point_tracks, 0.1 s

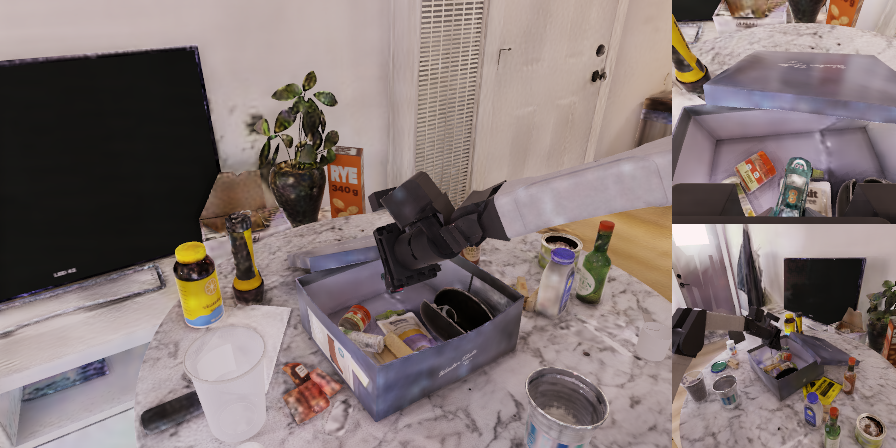R 103 103 778, -29 22 93, 91 -24 34, 25. Camera 586, -4 -89 -45
0: (429.9, 276.0, 0.666)
1: (384.7, 287.7, 0.771)
2: (407.4, 280.4, 0.786)

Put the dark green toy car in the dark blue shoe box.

0: (429.3, 288.3, 0.709)
1: (389.9, 294.6, 0.816)
2: (399.4, 291.7, 0.823)
